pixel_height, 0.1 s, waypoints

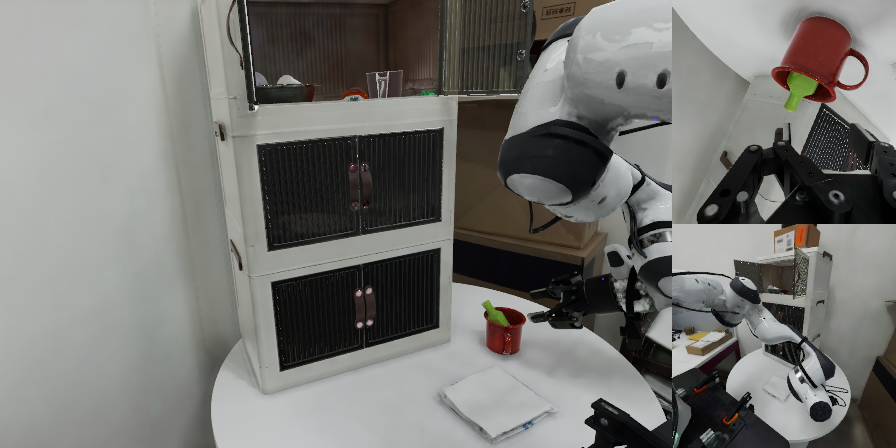R 401 453 826, -69 43 58, -43 40 -81, 59. Camera 591, -1 29 96, 100 5 0

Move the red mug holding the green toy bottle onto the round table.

R535302156499498502528
